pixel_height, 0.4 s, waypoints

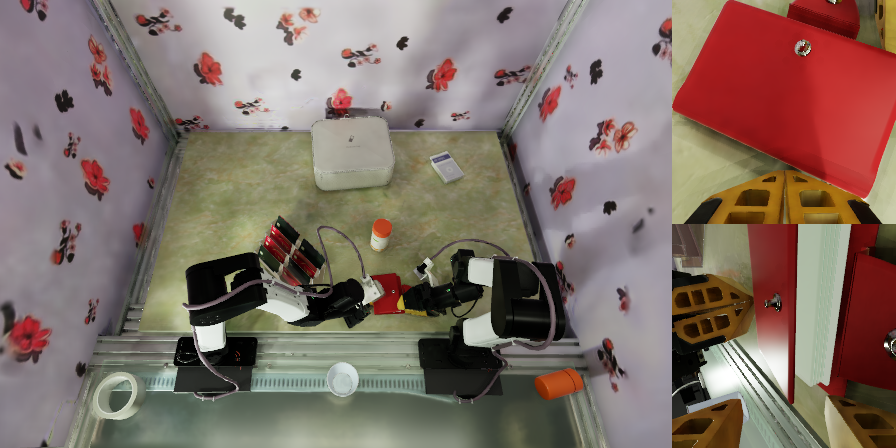R 180 940 292, -83 55 -9, 55 83 4, 40. L 85 965 315, 65 69 32, 44 0 -90, 0. Camera 977, 0 87 50, 100 0 0

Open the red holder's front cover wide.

R400305043500505503500 L368299015502495499500
